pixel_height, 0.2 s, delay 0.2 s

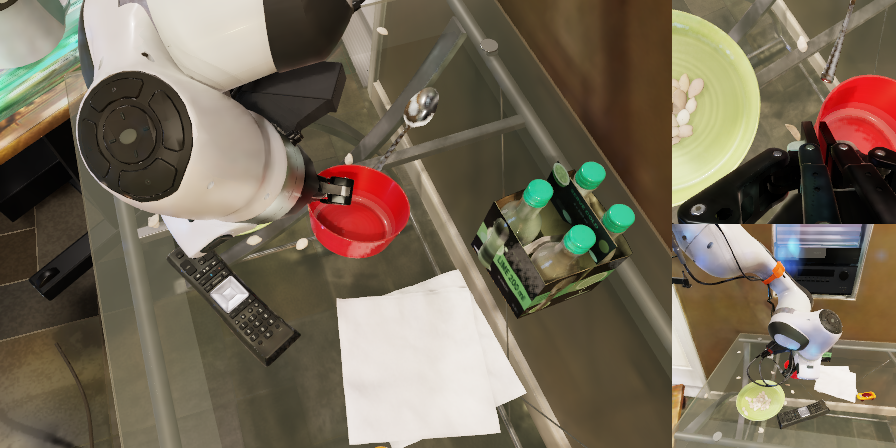R -17 538 326, 26 86 43, 95 -16 -25, 6. Camera 631, 2 89 46, 100 -2 0

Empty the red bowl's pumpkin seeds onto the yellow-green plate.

R342207057524497485494
